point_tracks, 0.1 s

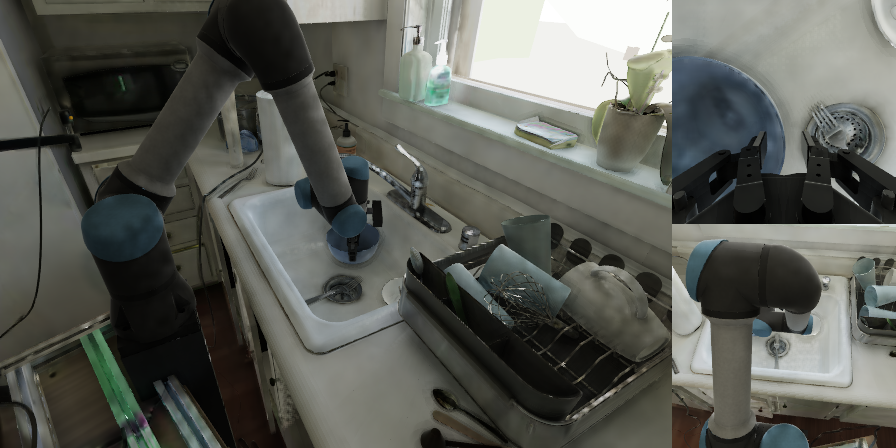R 50 82 1107, 1 79 61, -5 61 -79, 36. Camera 555, -1 -84 -54
0: (353.3, 219.5, 1.033)
1: (352.7, 245.3, 1.129)
2: (352.5, 257.9, 1.085)

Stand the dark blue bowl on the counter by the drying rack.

0: (353.5, 221.4, 1.038)
1: (352.8, 250.9, 1.119)
2: (352.7, 255.4, 1.104)
